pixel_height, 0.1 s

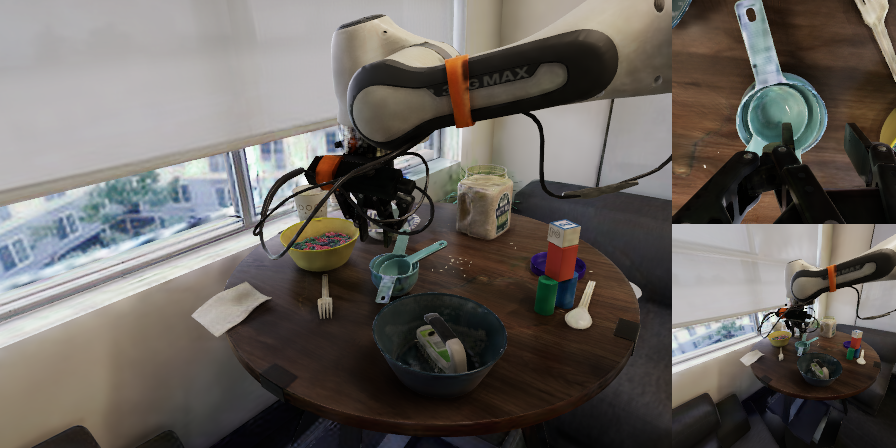R 44 305 651, 3 98 17, -85 -7 52, 42. Camera 423, -3 39 92, 100 9 0

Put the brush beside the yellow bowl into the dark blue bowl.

R358244108507473495499
